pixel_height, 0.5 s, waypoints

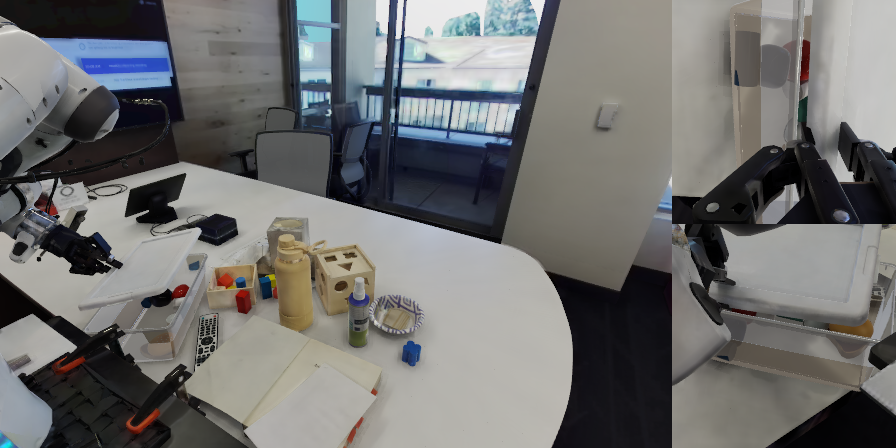R -597 499 770, 77 64 6, 63 -77 7, 24. Camera 653, 0 44 90, 100 1 0

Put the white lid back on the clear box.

R113275148501501506476
